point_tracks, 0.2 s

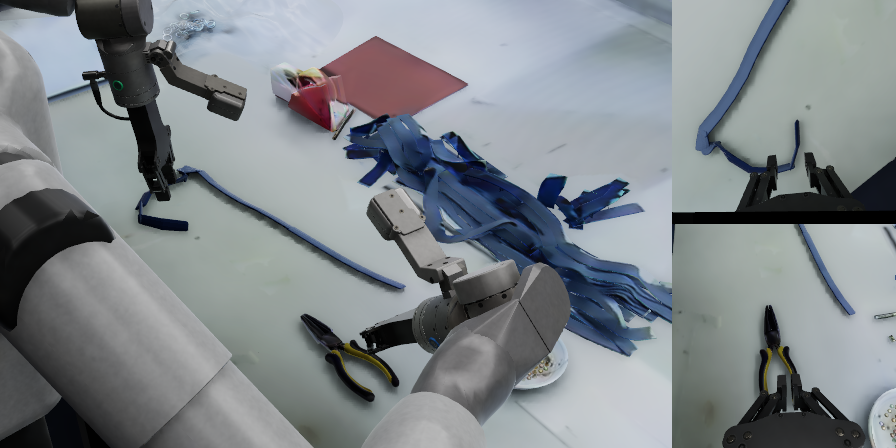R 46 119 1120, -37 17 91, 85 -34 41, 6. L -225 -52 1348, 14 77 62, -7 64 -77, 30. Camera 871, 0 -78 -63
0: (427.9, 323.4, 1.011)
1: (368.3, 336.2, 1.115)
2: (387.7, 327.3, 1.125)
10: (142.7, 108.4, 1.273)
11: (162.2, 196.2, 1.328)
12: (169.8, 173.2, 1.367)

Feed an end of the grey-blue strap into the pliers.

0: (426.2, 324.0, 1.022)
1: (362.9, 340.6, 1.122)
2: (380.5, 330.9, 1.134)
10: (143.6, 114.9, 1.278)
11: (157.4, 202.9, 1.333)
12: (166.4, 180.7, 1.371)
